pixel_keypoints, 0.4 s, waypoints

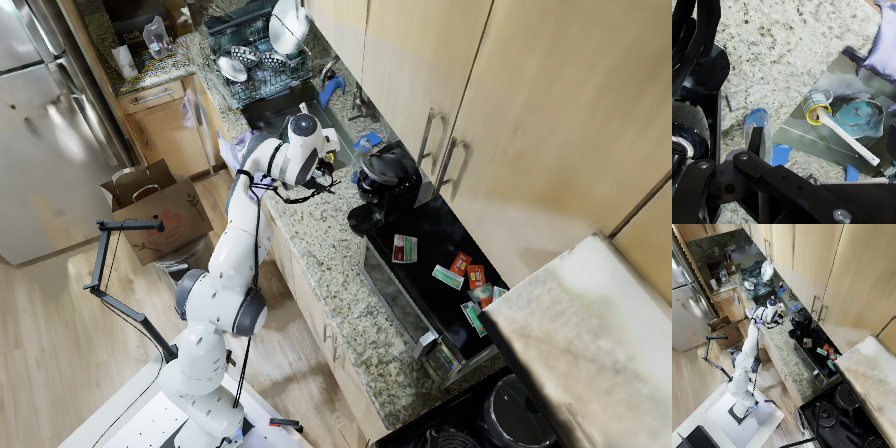R -76 -179 1602, 2 20 98, -88 -47 11, 88. Camera 1654, 2 -52 -85

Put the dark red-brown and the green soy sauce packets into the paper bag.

R510442469527466473493450470
